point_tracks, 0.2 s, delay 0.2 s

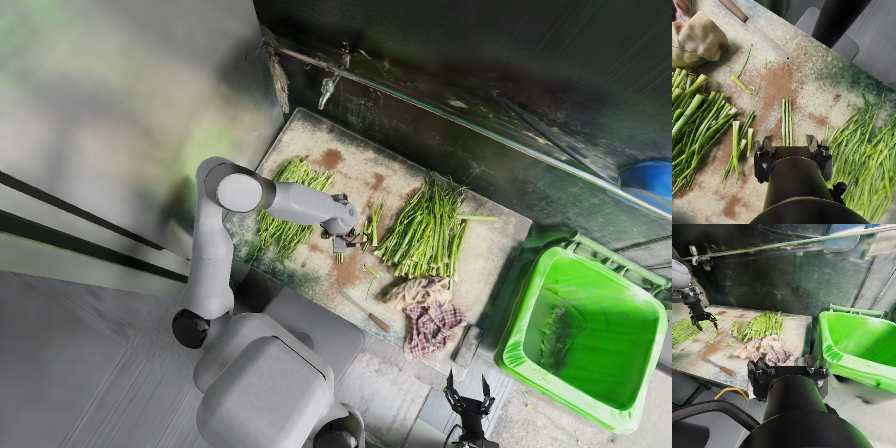R 370 420 1031, 18 -64 75, 97 22 -5, 88. L 7 48 1301, -1 24 97, -100 6 -2, 72. Camera 1308, 0 -24 -97
0: (470.9, 416.2, 0.941)
1: (448.0, 367.9, 1.034)
2: (485.9, 377.0, 1.028)
10: (338.4, 229.9, 1.184)
11: (325.0, 238.1, 1.300)
12: (350.8, 236.6, 1.302)

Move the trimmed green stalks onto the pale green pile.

10: (338.4, 231.0, 1.196)
11: (328.1, 239.0, 1.312)
12: (347.9, 237.7, 1.313)
